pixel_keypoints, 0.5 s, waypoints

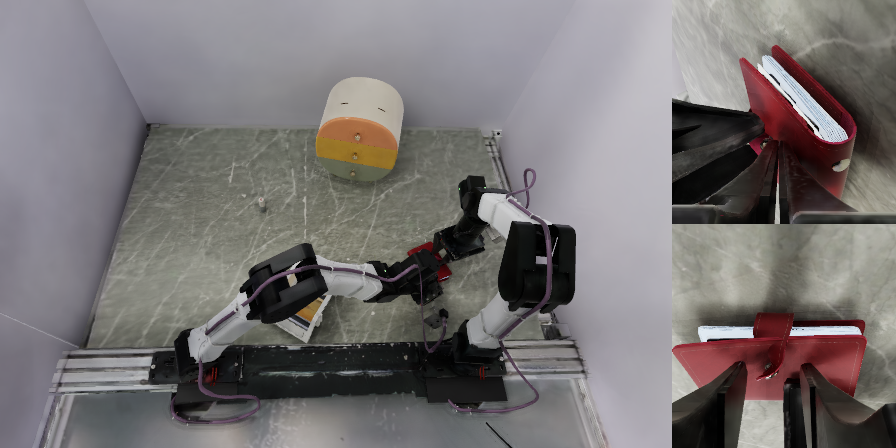R 276 87 1016, -6 51 86, 36 81 -46, 34. L 250 117 1001, 71 8 70, -60 58 55, 0. Camera 938, 4 -51 -86

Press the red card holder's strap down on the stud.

R633494453611515460623546455 L564557442587563451596554446
